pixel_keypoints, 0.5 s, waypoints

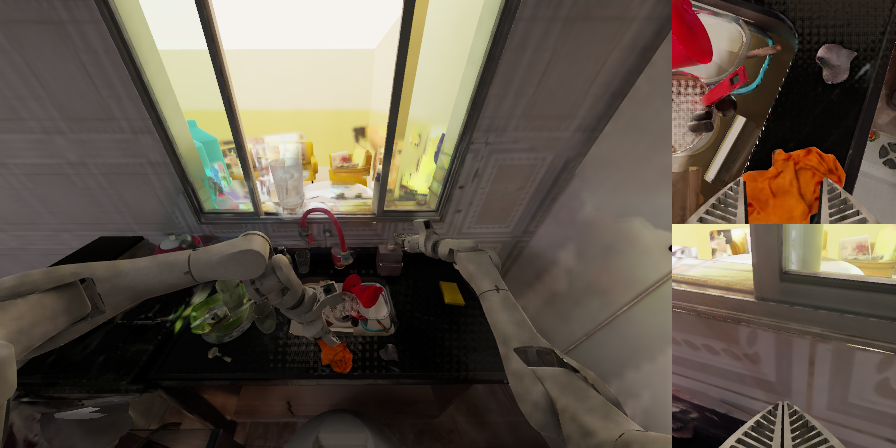R 279 56 882, -34 -10 93, 92 -22 32, 0. L -10 340 589, 36 70 62, 36 51 -78, 52. Base. Camera 743, 0 -84 -55

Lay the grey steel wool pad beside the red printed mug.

R577526501557520501561518501 L482641500502680497494647498 B500500500
